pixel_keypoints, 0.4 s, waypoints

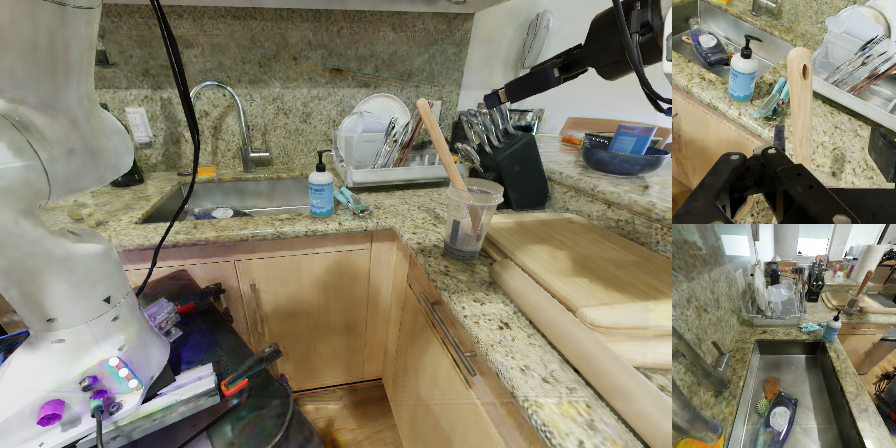R 254 -197 419, -44 2 90, 79 -47 39, 64. Camera 345, -1 -89 -46

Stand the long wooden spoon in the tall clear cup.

R768236505651318506679295501
